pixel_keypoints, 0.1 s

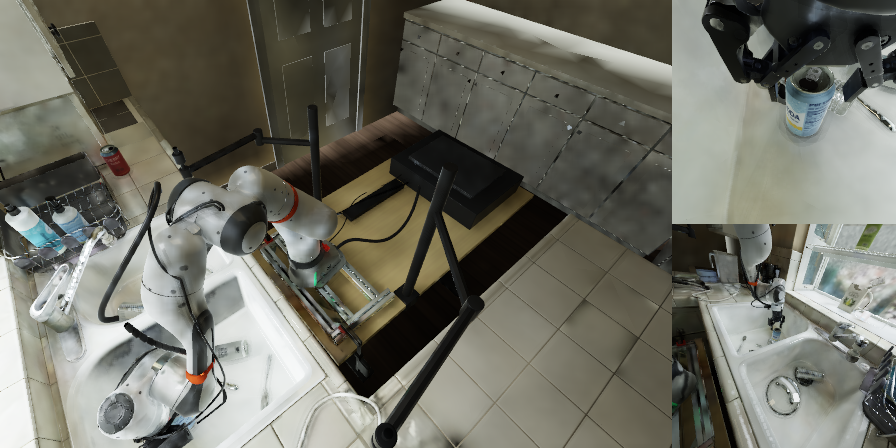R -461 548 917, -11 54 83, 79 -46 41, 81. Camera 918, 0 -64 -77

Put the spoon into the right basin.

R336763473336781487370754470
